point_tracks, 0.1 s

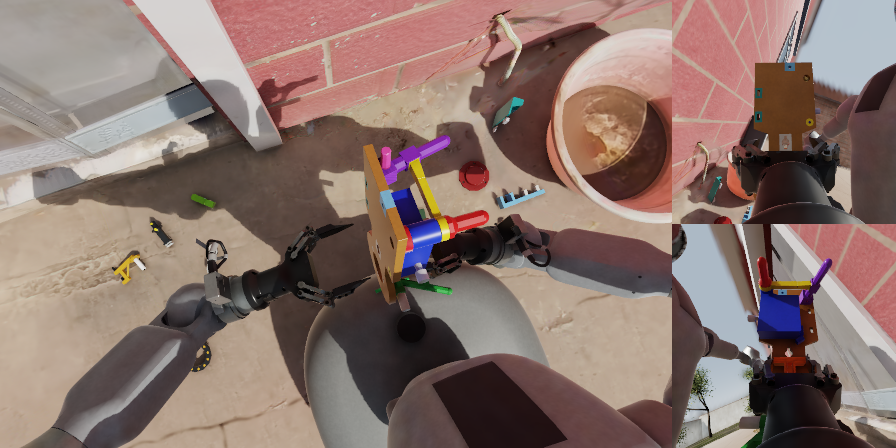R 103 41 671, -87 0 -50, -25 -86 44, 60. L 35 43 641, 92 -36 -17, 25 86 -44, 93. Camera 1142, 0 -5 -100
0: (451.5, 246.7, 0.731)
1: (406.6, 271.0, 0.654)
2: (391.1, 227.8, 0.689)
10: (289.9, 277.0, 0.662)
11: (368.6, 284.6, 0.616)
12: (348.6, 220.6, 0.666)

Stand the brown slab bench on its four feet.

0: (451.7, 245.0, 0.728)
1: (402.8, 257.5, 0.659)
2: (395.3, 236.4, 0.676)
10: (290.0, 277.0, 0.662)
11: (368.8, 284.9, 0.616)
12: (348.6, 220.4, 0.666)
